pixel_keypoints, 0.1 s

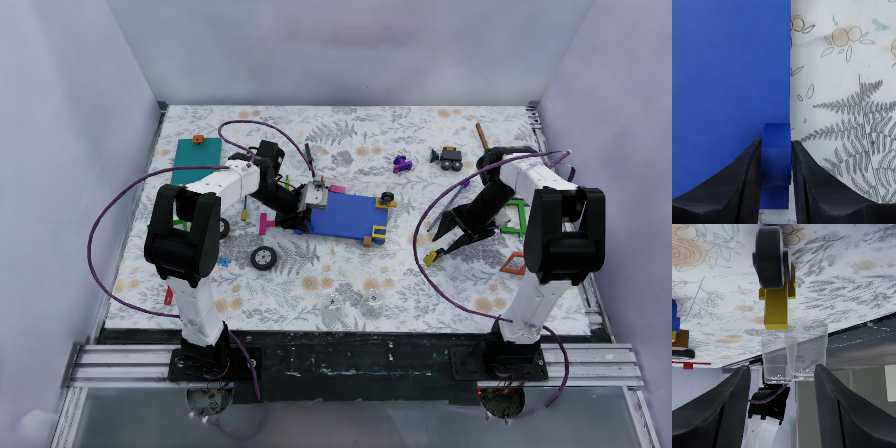R 251 45 963, -38 66 65, 49 74 -46, 36. L -69 2 1022, 71 43 55, -14 86 -49, 14. Camera 937, -1 -50 -86

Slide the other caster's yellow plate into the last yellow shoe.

R633482525595519522612549520 L434469499472507503473497496
